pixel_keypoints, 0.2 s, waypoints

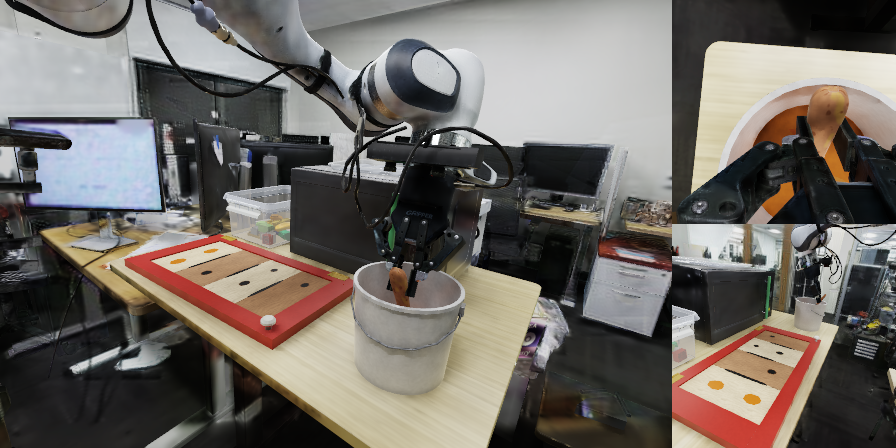R 93 86 455, -28 95 -12, -83 -18 52, 23. Camera 354, 5 -96 -27

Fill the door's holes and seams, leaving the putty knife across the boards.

R585477512571599536558592509
